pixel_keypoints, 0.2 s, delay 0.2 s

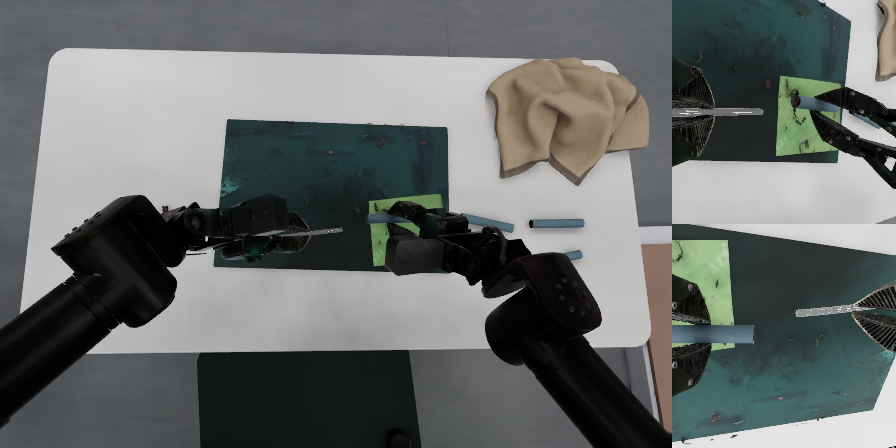R 104 -9 808, -44 -24 87, 5 -97 -24, 17. L -58 17 778, 60 4 80, 13 98 -15, 6. Camera 850, 5 -17 -98

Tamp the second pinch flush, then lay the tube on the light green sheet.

R602447511572479515570456530 L409524584461531567459516566
